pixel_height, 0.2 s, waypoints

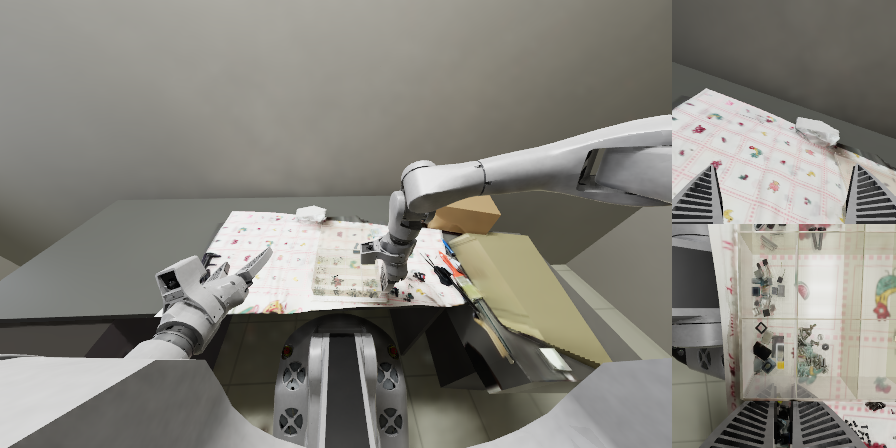R 163 579 330, 0 100 -1, 3 1 100, 13. L -235 407 316, -1 38 92, 94 -32 14, 119. Base. Camera 597, 0 66 75, 100 -1 0

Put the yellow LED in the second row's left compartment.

R383288018500500500501 L248259189500500500500 B500500500
